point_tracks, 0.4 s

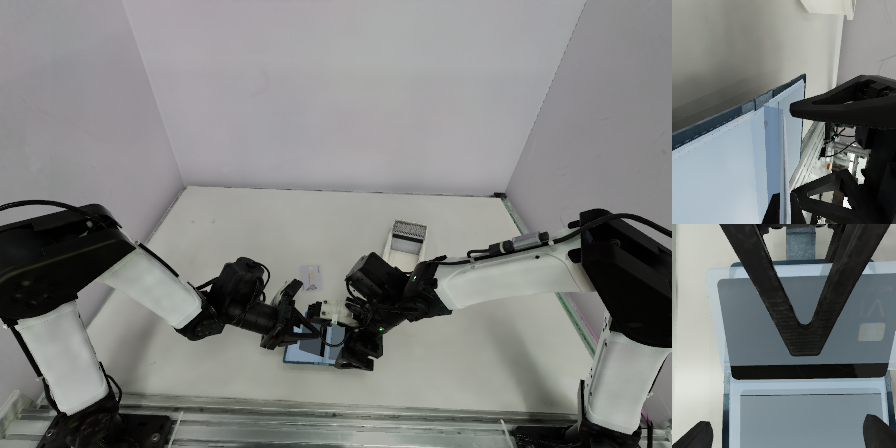R 13 240 660, -54 61 58, 10 -64 76, 85. L -48 224 667, 89 38 26, 46 -64 -62, 3. Camera 664, 2 -76 -65
0: (379.4, 317.0, 0.590)
1: (340.0, 369.3, 0.620)
2: (344.3, 321.2, 0.700)
10: (256.0, 316.4, 0.635)
11: (314.7, 332.0, 0.660)
12: (310.1, 336.9, 0.674)

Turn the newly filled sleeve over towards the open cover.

0: (402.6, 297.7, 0.557)
1: (358.3, 347.6, 0.593)
2: (360.3, 308.0, 0.658)
10: (259.1, 322.1, 0.638)
11: (315.7, 340.7, 0.665)
12: (311.1, 344.9, 0.676)
